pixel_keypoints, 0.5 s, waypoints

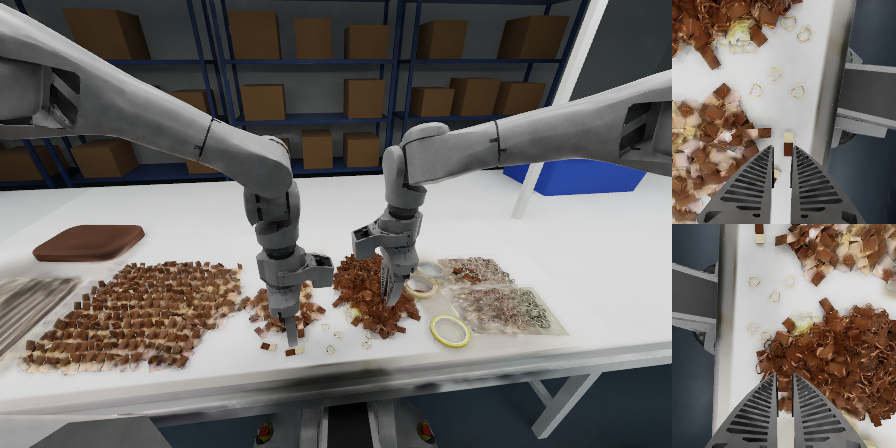R 127 177 656, 0 84 55, -20 -54 82, 19. L -99 252 612, 0 86 51, 23 50 -84, 23. Base. Camera 577, 0 -86 -51

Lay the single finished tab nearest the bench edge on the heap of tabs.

R549528576546587581542574568 L454614500460682505458661496
